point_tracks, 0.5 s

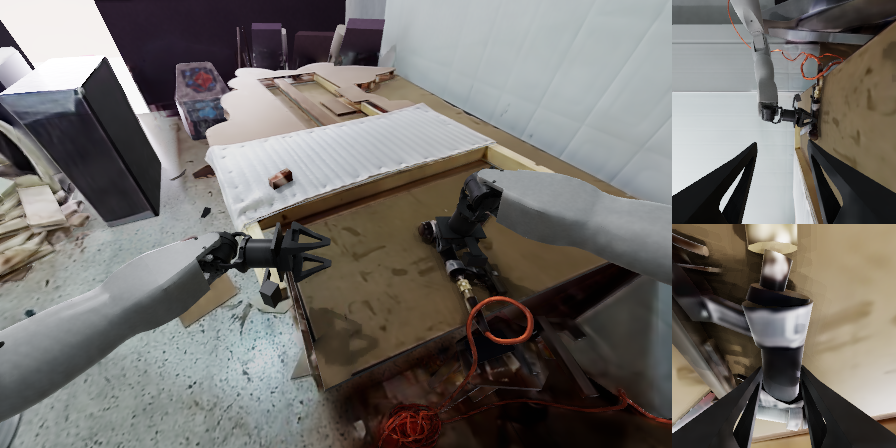R 297 63 680, -2 64 77, -100 1 -3, 43. L -22 56 493, 100 0 -1, 1 72 69, 59. Base. Camera 545, 0 -72 -70
0: (465.8, 218.3, 0.588)
1: (459.1, 247.4, 0.681)
2: (435.7, 247.8, 0.679)
10: (263.0, 253.0, 0.494)
11: (325.6, 265.4, 0.520)
12: (324.0, 239.2, 0.465)
base: (0.000, 0.000, 0.000)

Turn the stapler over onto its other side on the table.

0: (476.3, 205.1, 0.559)
1: (451.2, 237.0, 0.652)
2: (444.0, 236.1, 0.649)
10: (262.2, 251.9, 0.493)
11: (324.9, 264.7, 0.521)
12: (323.5, 238.2, 0.465)
base: (0.000, 0.000, 0.001)
